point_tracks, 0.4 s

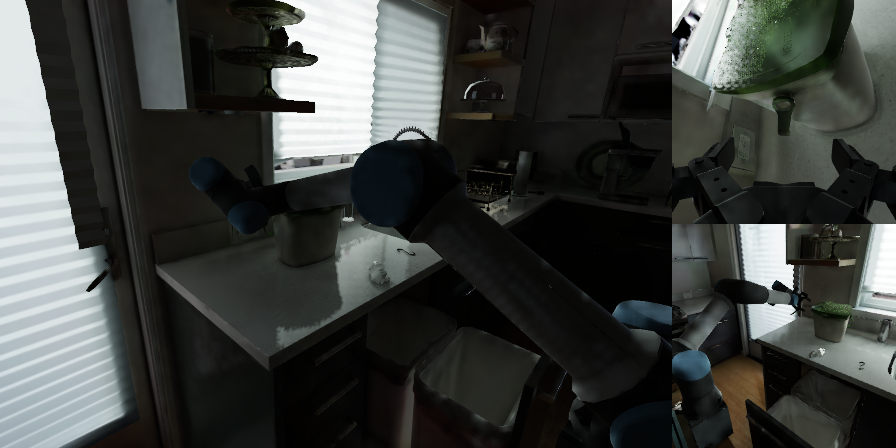R -235 -39 1023, 18 26 95, 49 81 -32, 85. Camera 479, 3 -95 -30
0: (239.9, 197.8, 0.909)
1: (250.6, 197.3, 1.039)
2: (265.1, 225.4, 1.006)

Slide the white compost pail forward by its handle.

0: (242.5, 200.6, 0.925)
1: (252.7, 199.9, 1.055)
2: (267.2, 227.5, 1.022)
